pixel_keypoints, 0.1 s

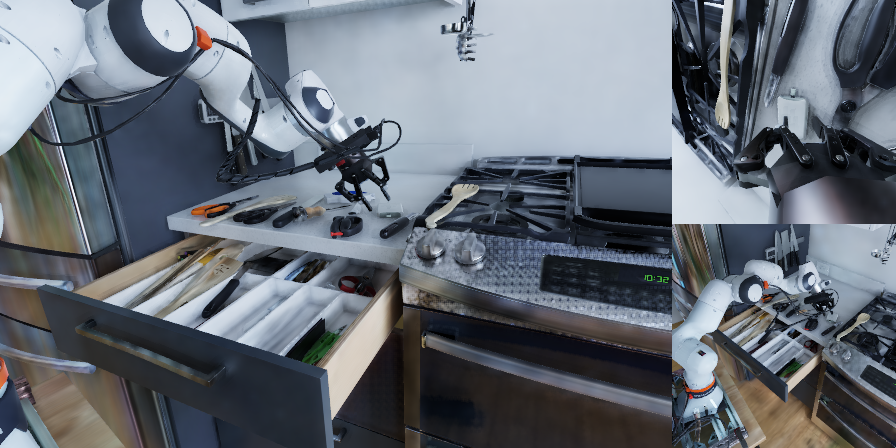R 104 -54 1005, 56 80 21, -82 49 29, 48. Camera 318, -6 -94 -33

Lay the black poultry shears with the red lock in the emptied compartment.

R515402497555452496528475498
